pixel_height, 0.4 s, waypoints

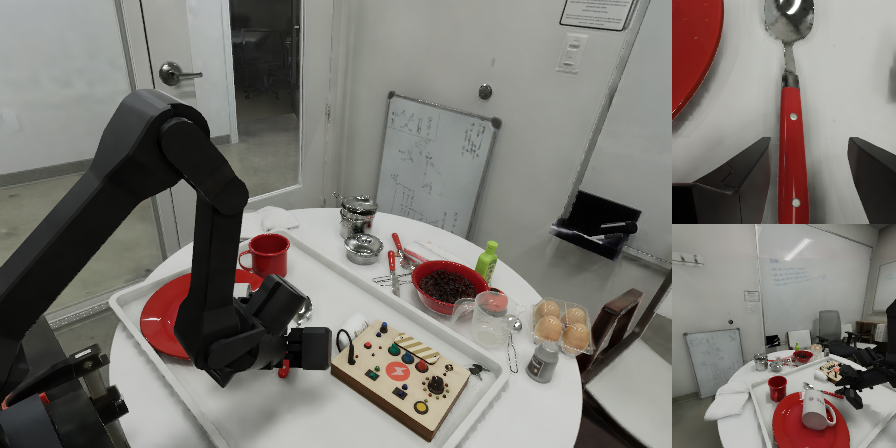R -55 531 502, 24 68 69, 97 -19 -16, 36. Camera 582, 3 49 87, 100 -6 0

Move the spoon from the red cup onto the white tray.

R280328114500500500501
